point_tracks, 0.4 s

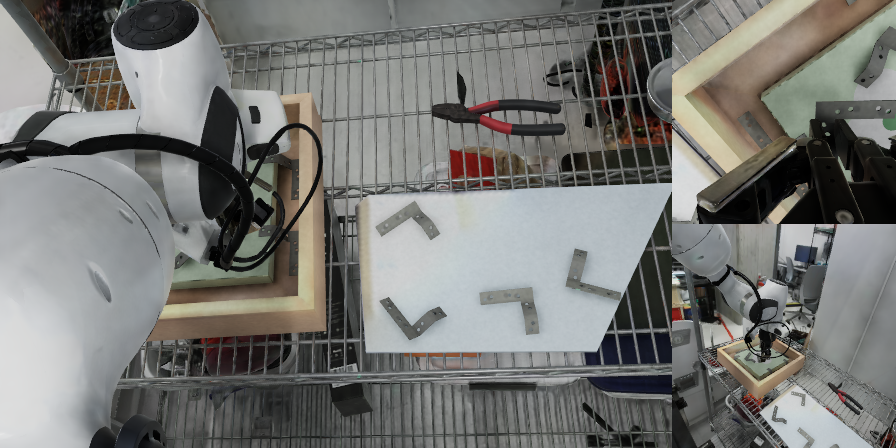R -125 1 886, 4 48 88, -84 -46 29, 15. Camera 866, -16 -45 -88
0: (212.8, 170.5, 0.781)
1: (243.5, 231.5, 0.881)
2: (220.3, 218.2, 0.891)

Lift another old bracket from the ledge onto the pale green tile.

0: (219.6, 135.1, 0.821)
1: (235.5, 202.1, 0.917)
2: (227.3, 191.2, 0.926)
